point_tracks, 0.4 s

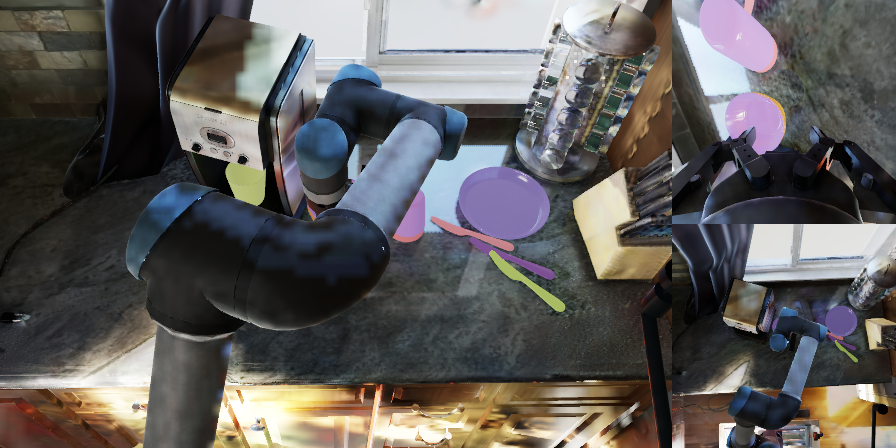R -9 -8 1132, 5 37 93, -19 92 -35, 85. Camera 997, 0 -58 -81
0: (327.2, 193.1, 1.021)
1: (336.3, 194.4, 1.151)
2: (325.6, 245.5, 1.114)

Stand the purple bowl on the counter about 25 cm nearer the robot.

0: (327.4, 193.9, 1.023)
1: (333.4, 210.4, 1.141)
2: (329.1, 230.2, 1.127)
